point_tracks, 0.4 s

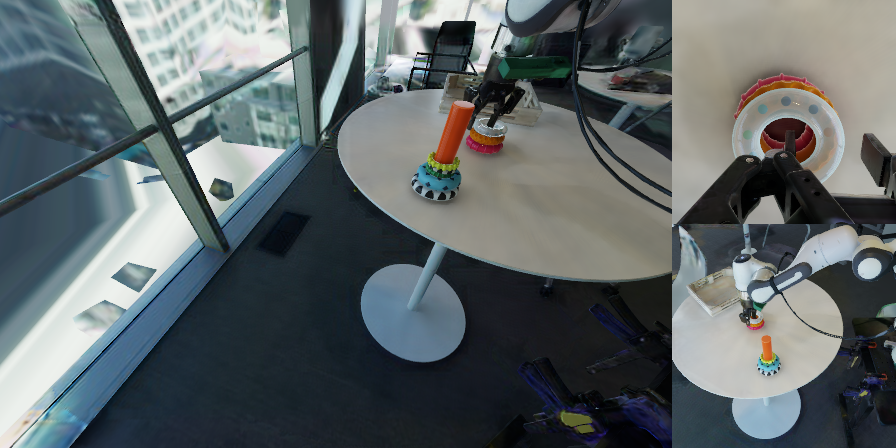R 389 -265 692, 0 69 72, -100 3 -3, 54. Camera 378, 1 -69 -72
0: (500.9, 76.6, 0.606)
1: (493.4, 125.6, 0.693)
2: (466.7, 126.1, 0.691)

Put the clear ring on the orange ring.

0: (501.8, 75.9, 0.603)
1: (494.1, 125.2, 0.691)
2: (467.2, 125.6, 0.688)
